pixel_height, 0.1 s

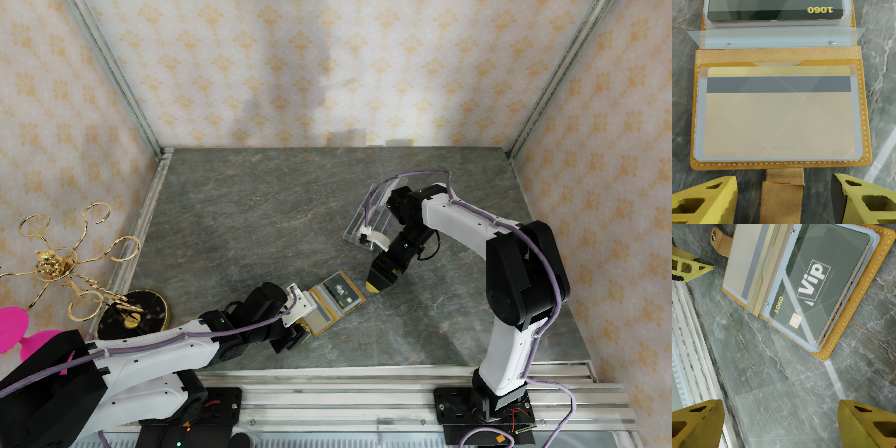R 102 749 346, -51 77 -37, 36 59 72, 54. L -71 811 275, 50 78 37, 59 0 -81, 43. Camera 829, 2 83 56, 100 -2 0

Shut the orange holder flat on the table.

R378280100518479527501 L298323013501498501501
